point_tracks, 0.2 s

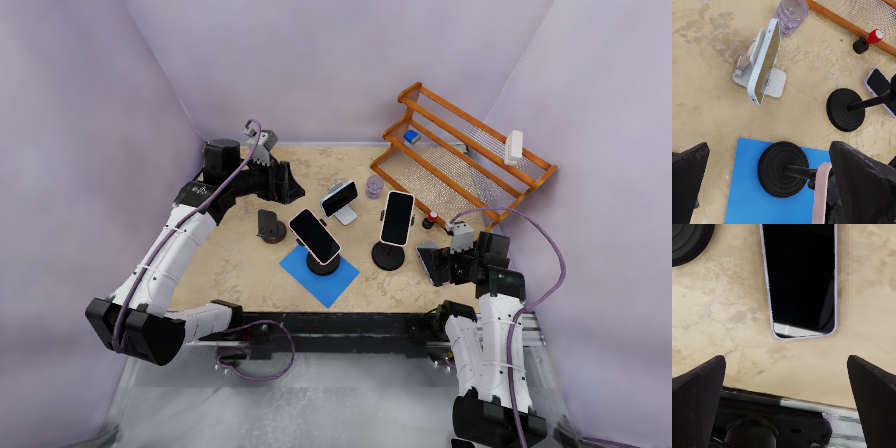R 325 135 775, -9 -7 99, 98 -18 8, 89. L -124 -98 707, 64 -29 72, 77 28 -57, 88. Camera 855, 1 -48 -88
0: (471.6, 282.2, 0.655)
1: (429.3, 273.9, 0.771)
2: (464.6, 266.6, 0.779)
10: (250.2, 196.6, 0.621)
11: (303.5, 191.3, 0.676)
12: (276.3, 183.2, 0.738)

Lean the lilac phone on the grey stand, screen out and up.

0: (471.2, 281.0, 0.691)
1: (428.9, 273.8, 0.802)
2: (461.5, 264.9, 0.816)
10: (241.4, 197.7, 0.612)
11: (293.5, 187.8, 0.678)
12: (263.5, 186.1, 0.735)
